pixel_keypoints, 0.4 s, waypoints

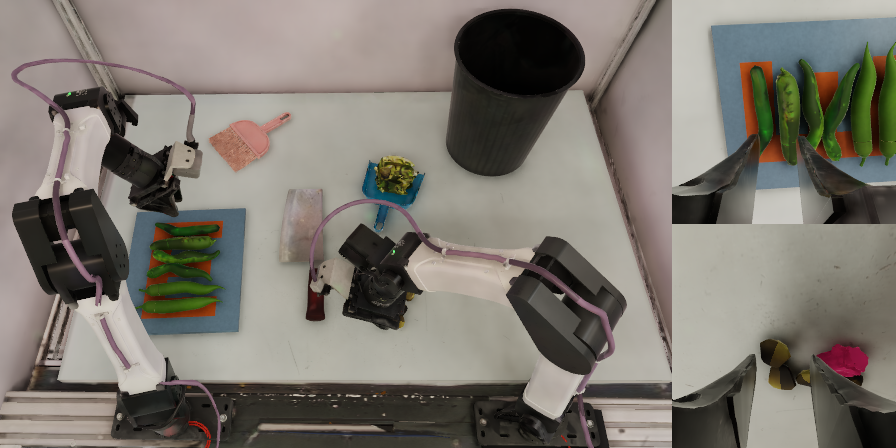R 87 167 994, -22 44 87, 21 -85 49, 38. L -292 -38 981, 59 43 69, -1 85 -52, 26. Camera 968, -2 -51 -86

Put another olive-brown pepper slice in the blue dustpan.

R568608508544665504549618508 L285422500339488498344453501
